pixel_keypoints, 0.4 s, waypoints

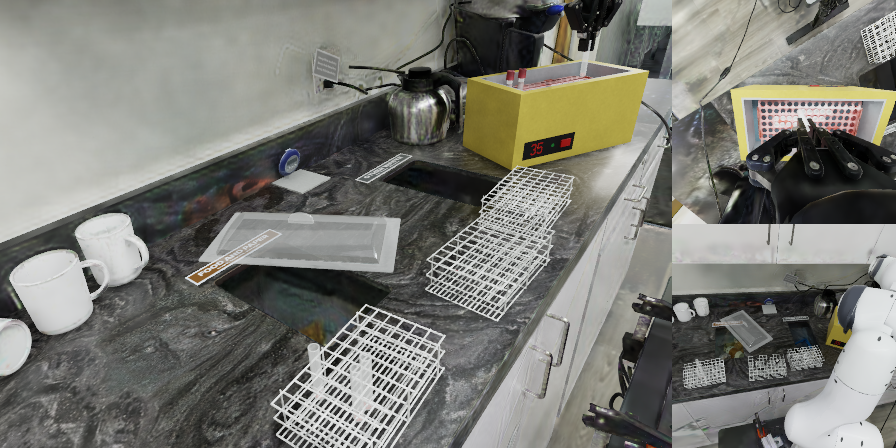R 526 -377 967, 9 88 47, -93 25 -28, 12. Camera 414, -7 -87 -49

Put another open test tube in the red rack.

R757158517748249517742251520
